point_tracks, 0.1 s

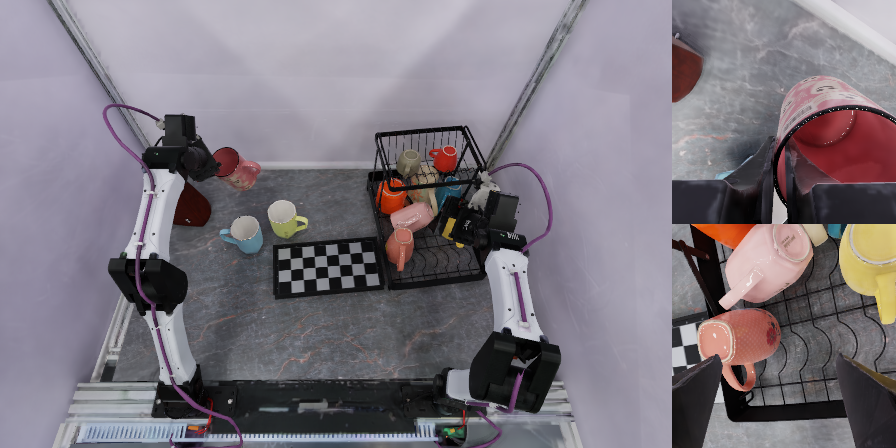R 289 11 923, -19 -28 94, 93 25 26, 87. L -332 -147 964, -7 -19 98, 86 -50 -4, 7. Camera 981, 0 -53 -85
0: (472.6, 243.1, 0.810)
1: (429.5, 222.9, 0.910)
2: (464.6, 233.1, 0.937)
10: (200.1, 172.0, 0.847)
11: (217.8, 167.3, 0.964)
12: (209.3, 172.3, 0.965)

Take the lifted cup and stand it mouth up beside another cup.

0: (477.6, 243.4, 0.835)
1: (438.3, 218.5, 0.933)
2: (475.5, 223.4, 0.951)
10: (199.6, 180.5, 0.879)
11: (211.4, 185.1, 0.999)
12: (204.6, 187.9, 0.995)
